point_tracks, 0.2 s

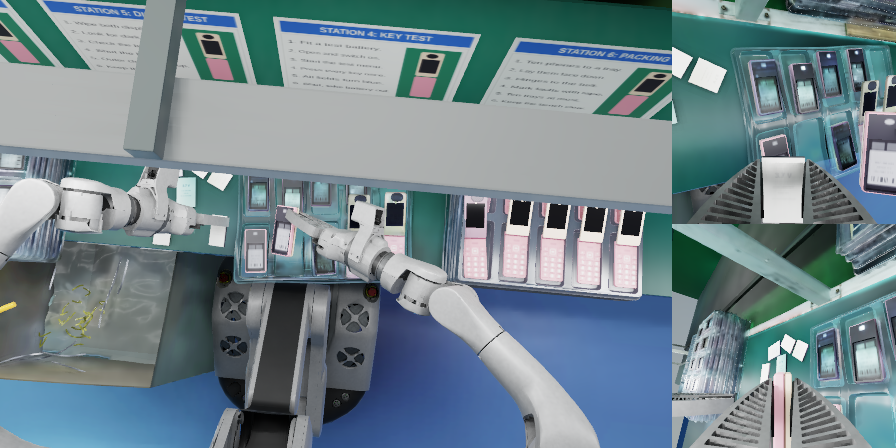R -87 -18 1145, -72 -38 58, 60 7 80, 16. L -259 -7 1151, 43 7 90, 89 10 -44, 38. Camera 1328, 0 -15 -99
0: (335.6, 238.1, 1.076)
1: (289.5, 215.1, 1.131)
2: (300.7, 216.5, 1.160)
10: (176.5, 215.9, 1.043)
11: (226.3, 222.1, 1.139)
12: (204.9, 219.4, 1.164)

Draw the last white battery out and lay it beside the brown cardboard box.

0: (335.5, 238.2, 1.076)
1: (292.0, 215.4, 1.137)
2: (298.2, 216.2, 1.153)
10: (164.1, 213.4, 1.053)
11: (211.3, 220.0, 1.154)
12: (191.2, 217.7, 1.174)
